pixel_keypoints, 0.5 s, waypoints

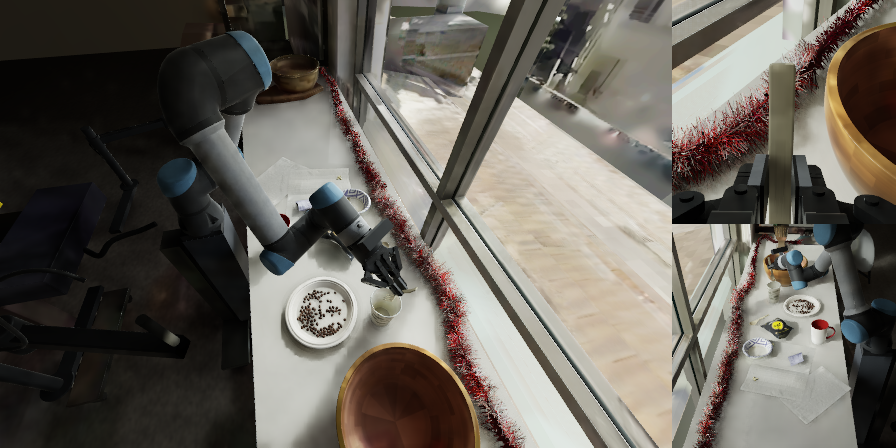R 152 152 662, 63 77 6, -66 58 -48, 11. Camera 836, 0 -64 -77

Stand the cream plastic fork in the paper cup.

R530554552562602547557610556
